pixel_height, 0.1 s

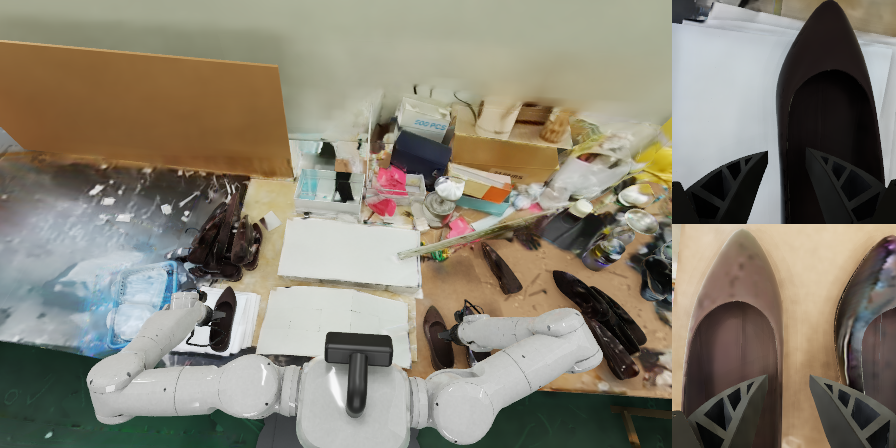R 441 1308 331, -1 98 20, 100 0 4, 33. L -447 1269 390, -1 98 21, 100 0 6, 39. Camera 1347, 1 84 53, 100 -1 0

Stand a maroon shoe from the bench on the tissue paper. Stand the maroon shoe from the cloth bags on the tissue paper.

R451338029501500500501 L213320065500500500501
